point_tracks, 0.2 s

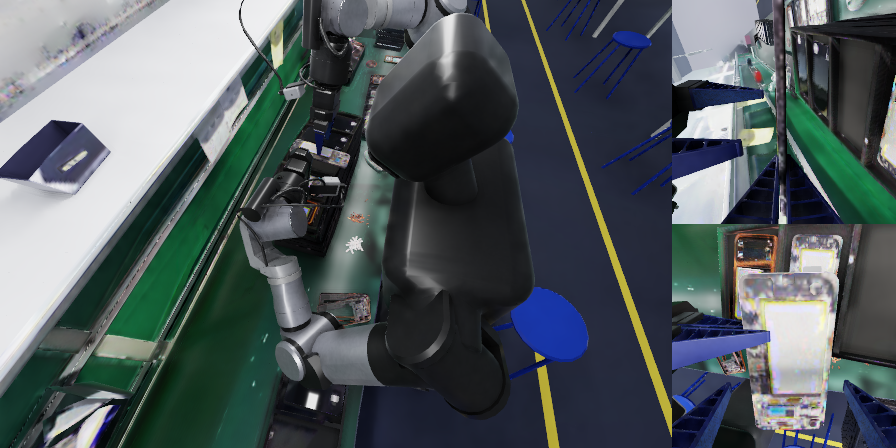R -36 -218 700, -20 69 69, 20 -66 72, 92. L -78 -192 705, 22 -67 71, -20 68 70, 7. Camera 884, 0 -52 -86
0: (331.0, 98.1, 0.616)
1: (317.6, 153.3, 0.659)
2: (327.6, 135.2, 0.740)
10: (292.9, 177.8, 0.620)
11: (307.0, 158.4, 0.715)
12: (308.2, 149.6, 0.695)

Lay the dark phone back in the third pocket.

0: (330.8, 101.4, 0.622)
1: (317.7, 156.0, 0.665)
2: (327.6, 137.5, 0.746)
10: (292.9, 177.8, 0.620)
11: (307.2, 157.2, 0.712)
12: (308.1, 150.8, 0.698)
